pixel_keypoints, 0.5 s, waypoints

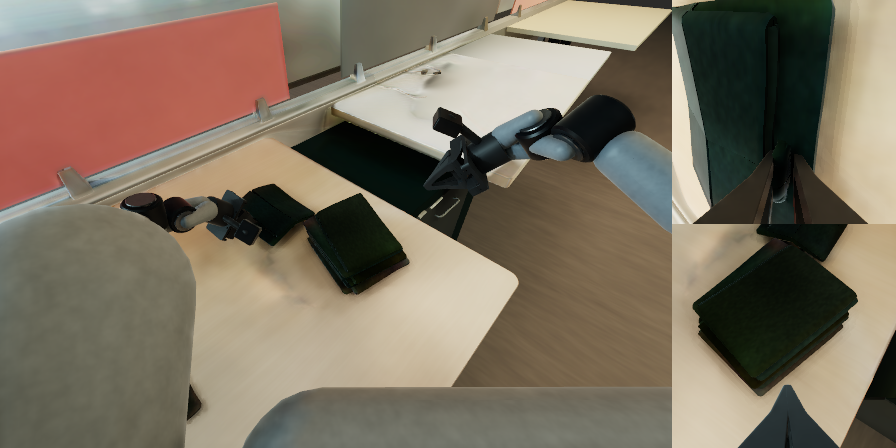R 179 -74 570, -67 40 62, 23 -69 69, 0. L -209 -1 749, 44 22 87, -50 87 3, 11. Base. Camera 546, -2 -71 -70

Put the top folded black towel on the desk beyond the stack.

L378485507412514507420492506 B500500500
